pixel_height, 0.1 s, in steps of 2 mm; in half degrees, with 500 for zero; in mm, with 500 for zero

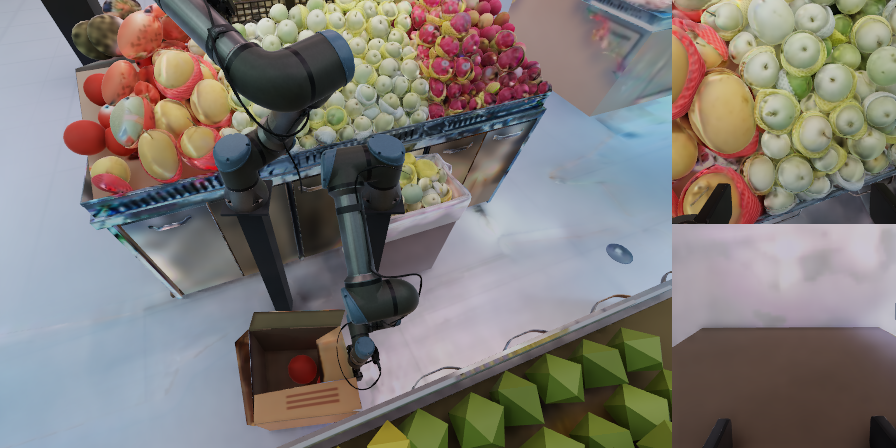R 74 1565 332, -11 99 -3, 26 0 -96, 87. L -381 422 1107, -1 88 47, 100 0 3, 88. Camera 1891, 0 80 59, 100 0 0

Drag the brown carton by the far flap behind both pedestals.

R348367164500500501501 L216024734500500500501
